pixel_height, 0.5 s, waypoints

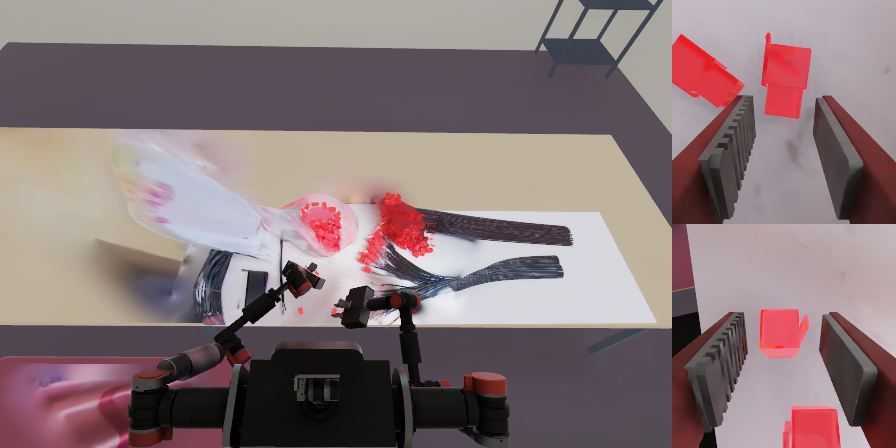R 22 1299 507, -66 74 17, 26 0 97, 34. L -73 1311 649, 21 91 36, 86 0 -51, 26. Camera 1331, 1 82 57, 100 -2 0

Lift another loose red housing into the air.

R343310060500500500501 L313277018500500500474
